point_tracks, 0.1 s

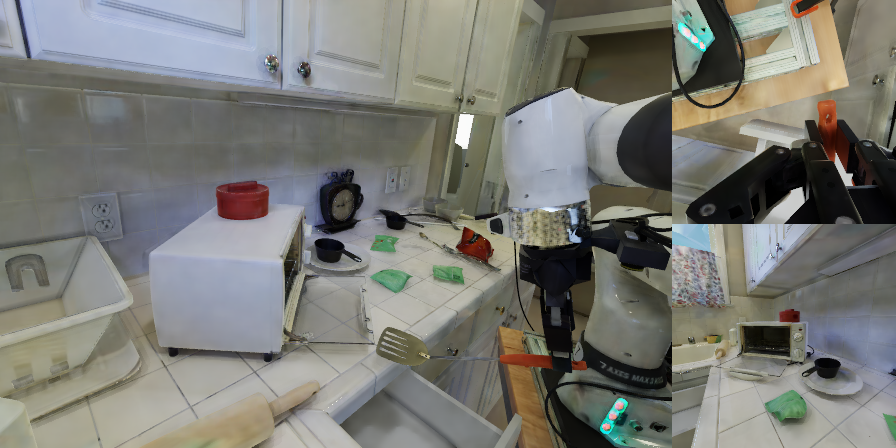R 307 183 444, 19 97 14, -55 23 -80, 17. Camera 435, 6 -95 -31
0: (553.0, 274.6, 0.427)
1: (561.8, 351.0, 0.458)
2: (562.0, 366.2, 0.429)

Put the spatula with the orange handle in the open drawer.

0: (581.5, 296.6, 0.404)
1: (593.0, 379.1, 0.428)
2: (594.7, 389.0, 0.412)
